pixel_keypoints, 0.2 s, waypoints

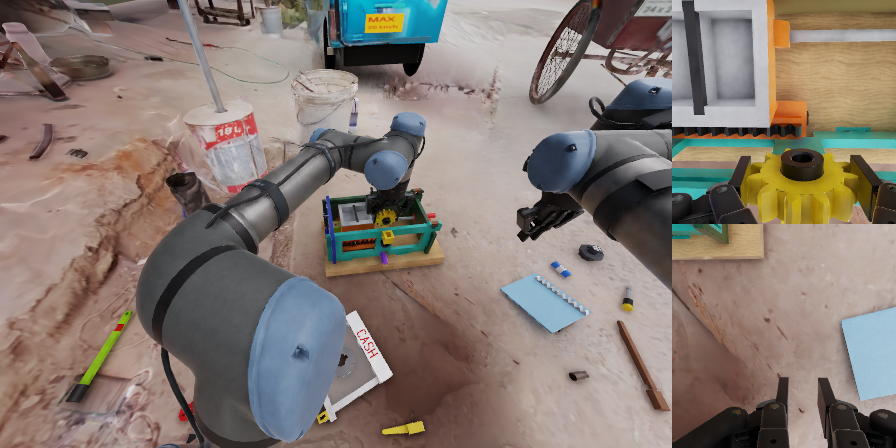R 458 26 556, 2 67 74, 99 -10 6, 22. L 155 -16 746, -2 66 75, 99 -7 9, 67. Camera 750, -3 -66 -75

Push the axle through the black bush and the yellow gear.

R726460500681518500700515501 L555460530554500524541502529
